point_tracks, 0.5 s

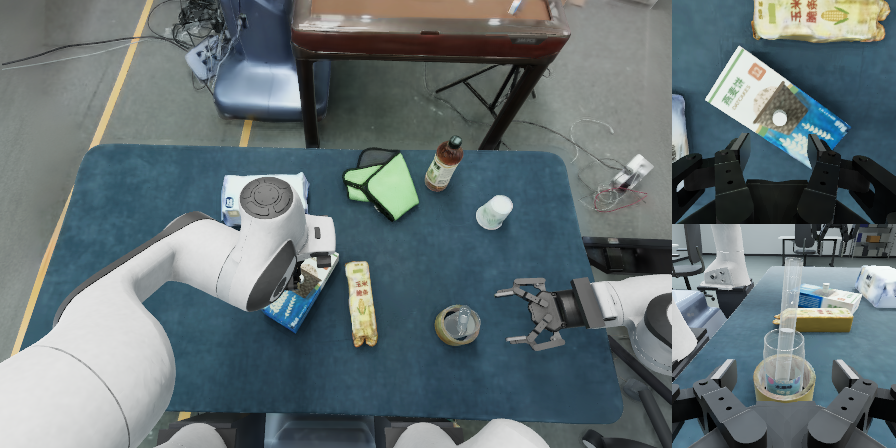R 359 200 772, -94 21 28, -9 -92 38, 85. L -88 91 768, 0 39 92, 8 92 -39, 51. Camera 918, 0 -38 -92
0: (565.7, 309.0, 0.738)
1: (509.9, 342.4, 0.752)
2: (496.9, 292.7, 0.792)
10: (287.6, 248.5, 0.657)
11: (295.5, 283.1, 0.754)
12: (294.2, 251.0, 0.782)

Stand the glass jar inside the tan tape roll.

done
